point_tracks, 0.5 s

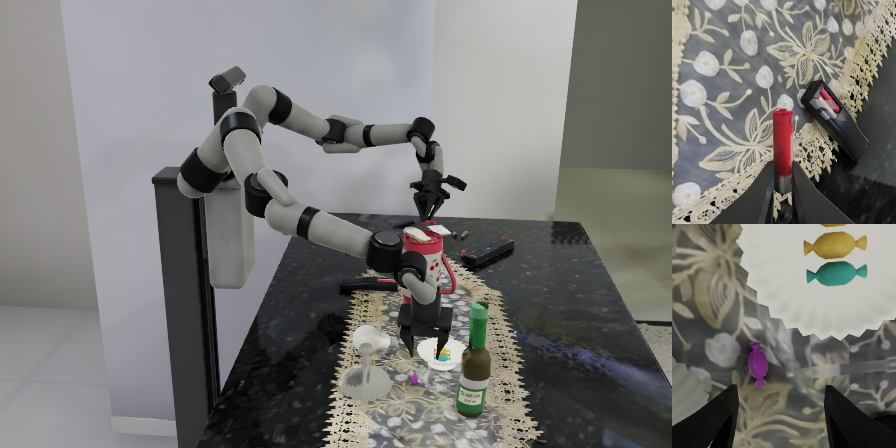R 176 254 1434, 4 89 46, 98 6 -20, 46. L 240 -13 1937, -19 92 -35, -71 -37 -60, 9. Camera 800, 0 -94 -34
0: (425.8, 301.4, 1.380)
1: (408.2, 350.8, 1.441)
2: (441.7, 353.9, 1.428)
10: (432.0, 178.8, 1.979)
11: (422.3, 216.9, 1.928)
12: (429.2, 221.0, 1.946)

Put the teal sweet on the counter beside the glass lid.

0: (443.7, 287.5, 1.416)
1: (425.9, 335.2, 1.481)
2: (458.8, 339.1, 1.464)
10: (411.9, 175.4, 1.900)
11: (398.3, 204.1, 1.818)
12: (402.7, 210.9, 1.831)
